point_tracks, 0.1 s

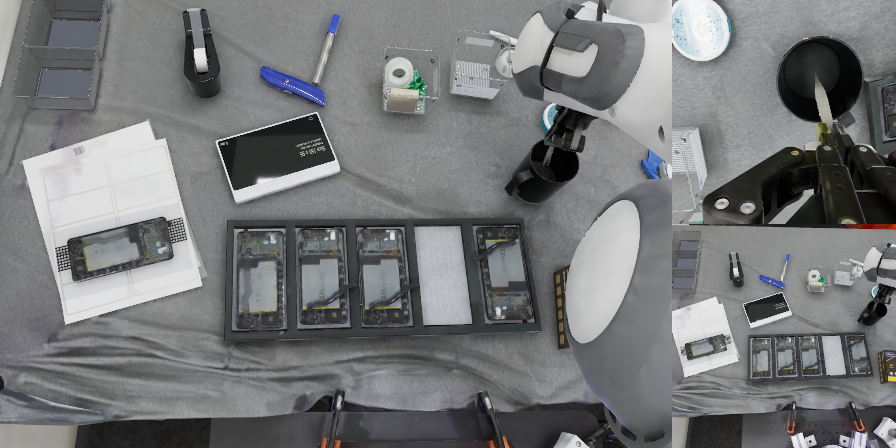R 332 -132 850, -2 34 94, -22 91 -34, 7. Camera 899, 7 -35 -93
0: (590.1, 92.6, 0.737)
1: (555.3, 129.5, 0.855)
2: (553.7, 145.0, 0.845)

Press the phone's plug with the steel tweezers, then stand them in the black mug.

0: (613.3, 66.7, 0.681)
1: (568.8, 112.8, 0.797)
2: (567.7, 124.6, 0.790)
